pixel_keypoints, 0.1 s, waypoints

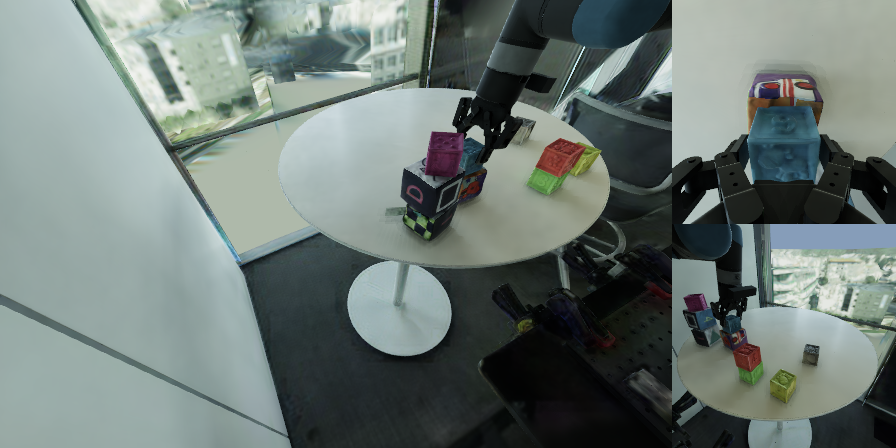R 292 -160 582, -12 75 64, 41 63 -66, 61. Camera 460, -10 -69 -72

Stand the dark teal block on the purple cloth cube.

R663291480620369489651397475
